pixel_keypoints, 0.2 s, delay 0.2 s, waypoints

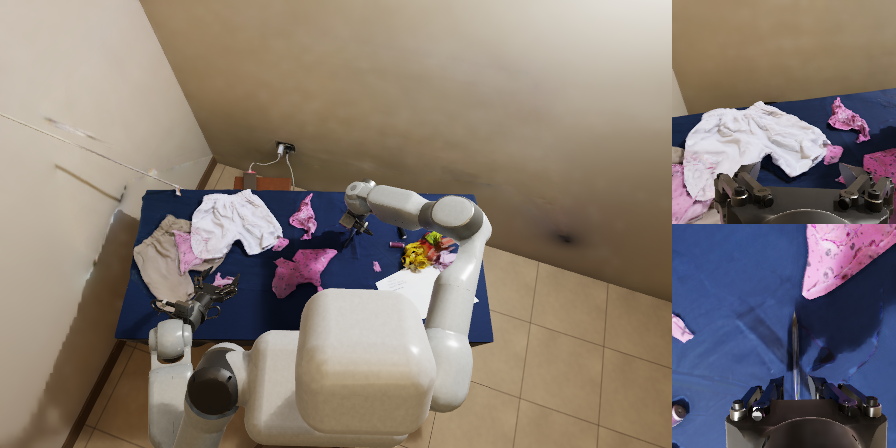R 66 30 1415, -2 37 93, -84 -51 18, 30. L -345 147 1170, 22 -52 82, 96 24 -10, 89. Camera 1356, 2 -36 -93

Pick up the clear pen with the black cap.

R519494505522516506513508504
